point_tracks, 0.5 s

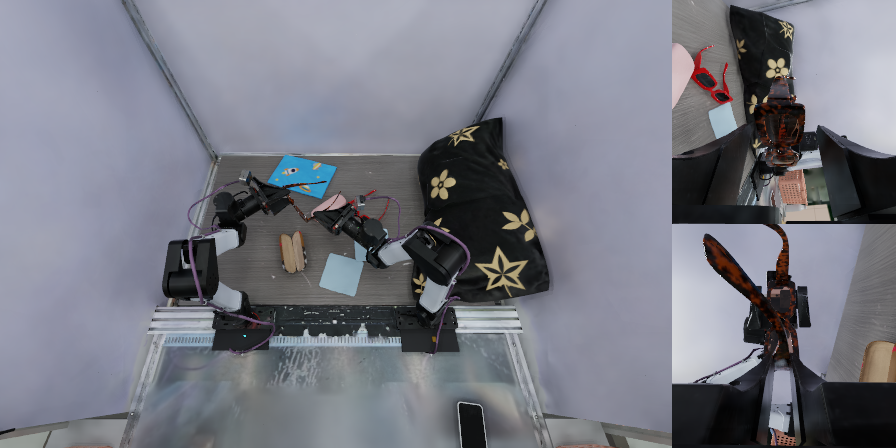R -57 -31 877, -78 -60 18, -4 33 94, 17. L -165 -93 888, 81 -54 25, 7 -34 -94, 72. Camera 954, -1 -50 -87
0: (347.4, 237.2, 0.855)
1: (318.4, 212.6, 0.859)
2: (318.7, 216.7, 0.894)
10: (254.0, 215.1, 0.858)
11: (284.5, 189.7, 0.845)
12: (287.4, 201.8, 0.931)

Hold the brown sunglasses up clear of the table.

0: (347.4, 237.2, 0.855)
1: (318.5, 213.3, 0.865)
2: (318.7, 215.8, 0.887)
10: (254.1, 215.5, 0.859)
11: (285.2, 192.9, 0.865)
12: (286.8, 199.6, 0.912)
